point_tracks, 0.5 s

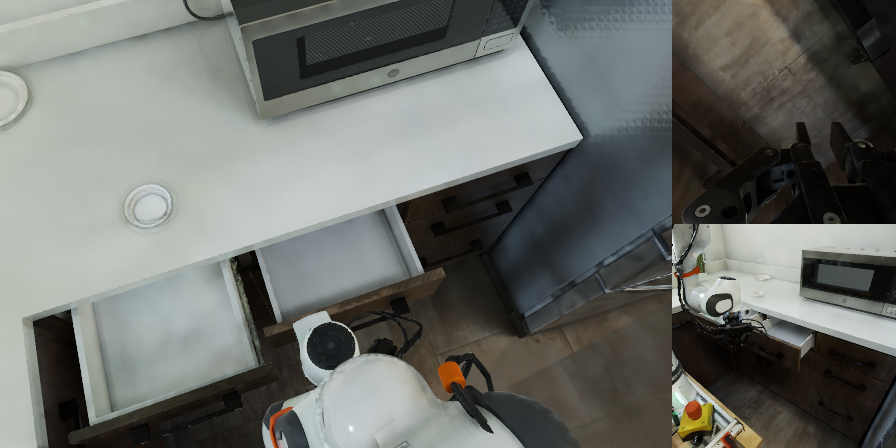R -17 308 1045, -2 41 91, -38 84 -38, 24. Camera 982, 0 -38 -92
0: (328.0, 369.6, 0.935)
1: (331.6, 368.3, 1.053)
2: (323.1, 389.2, 1.036)

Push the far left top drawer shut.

0: (286.6, 400.4, 0.929)
1: (300.1, 398.7, 1.044)
2: (284.3, 415.7, 1.031)
